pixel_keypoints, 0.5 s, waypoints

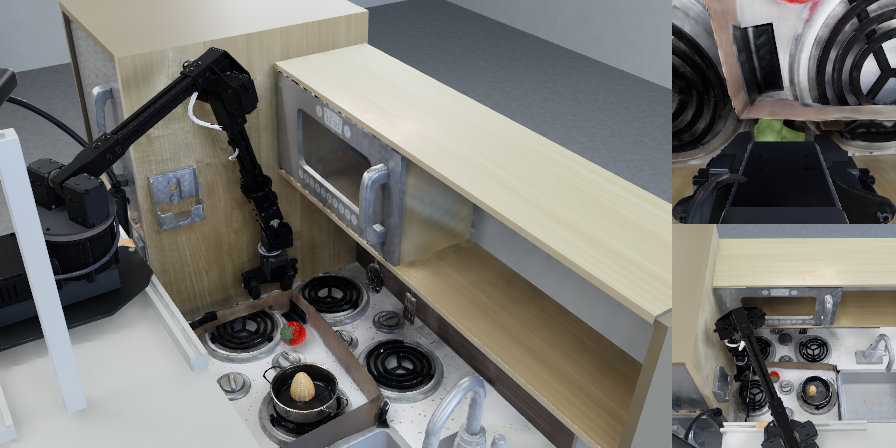R -113 113 1273, -6 78 62, -88 25 -40, 45. Camera 810, 0 -84 -54

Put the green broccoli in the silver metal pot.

R436525504449598501422611506
